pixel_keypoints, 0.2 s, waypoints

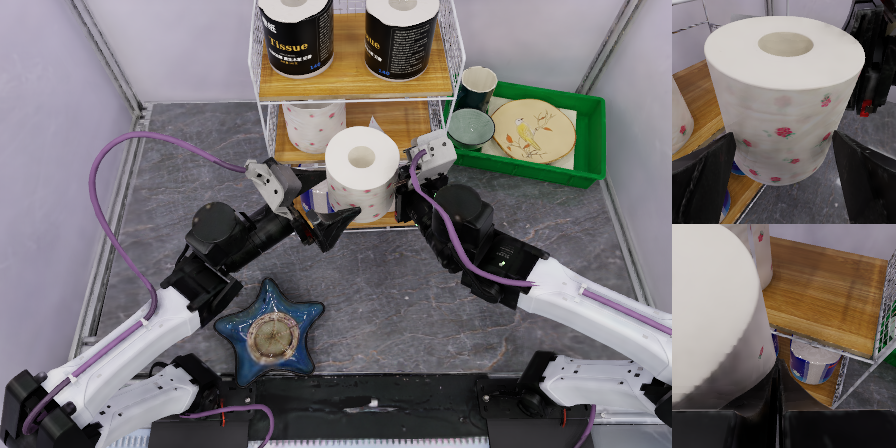R 95 -80 780, -38 -74 55, 92 -35 17, 0. L 1 -49 746, 81 -57 13, 57 71 -42, 76. Camera 956, -3 -49 -87

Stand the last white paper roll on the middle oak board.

R586494524540420516553412518 L442502508524475503495412502
